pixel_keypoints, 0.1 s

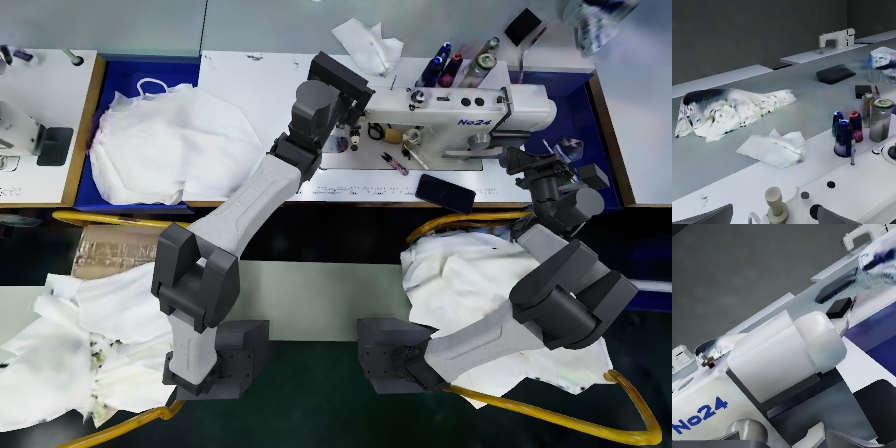R 463 -173 688, 4 -96 28, 82 19 54, 74. L 15 -301 600, 41 -84 35, 87 47 13, 74. Camera 756, 5 -25 -97

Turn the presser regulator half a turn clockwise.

R719466465697394493725404446 L492351524530313524498281528
